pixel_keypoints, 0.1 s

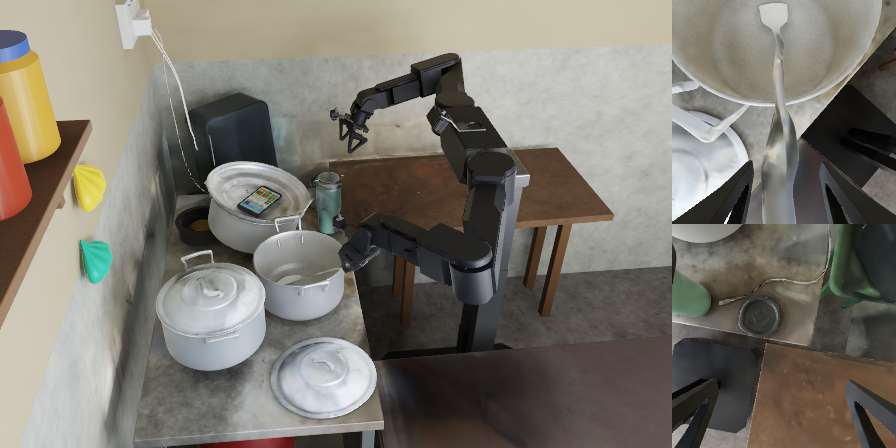R 37 -284 2290, -40 82 42, -27 -54 80, 100. L 44 106 1723, -28 57 77, 68 -45 58, 51. Camera 1268, 0 -83 -56

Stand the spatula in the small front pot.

R524336500515393498506369502 L532512491527539493508561490
